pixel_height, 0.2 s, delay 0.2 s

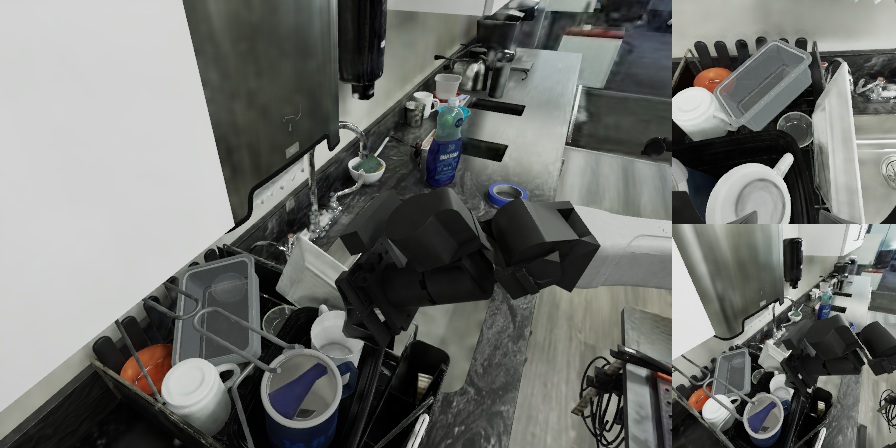R 25 417 328, -70 60 39, 51 2 86, 52. Camera 784, -1 61 79, 100 2 0

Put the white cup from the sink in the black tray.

R389298432501502510499
